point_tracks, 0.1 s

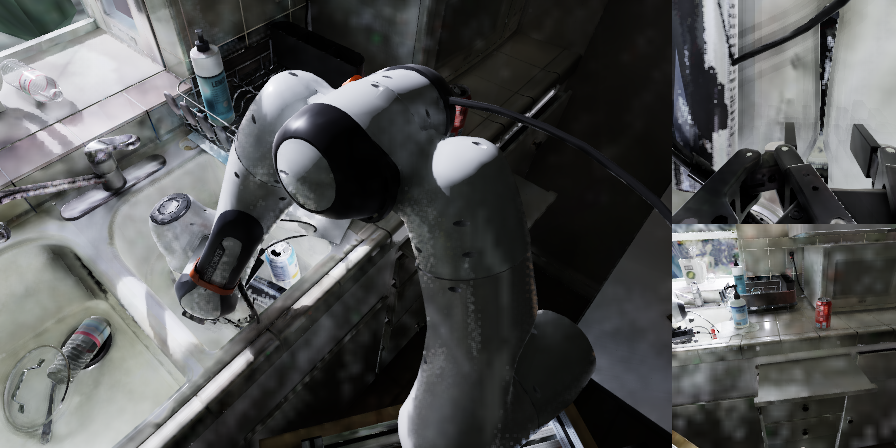R -259 190 973, 1 63 77, -47 69 -56, 45. Camera 709, -1 -63 -77
0: (205.1, 281.6, 0.881)
1: (227.0, 299.1, 0.992)
2: (208.9, 322.7, 0.955)

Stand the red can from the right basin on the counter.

0: (201.4, 268.2, 0.855)
1: (224.5, 287.1, 0.967)
2: (203.7, 311.5, 0.930)
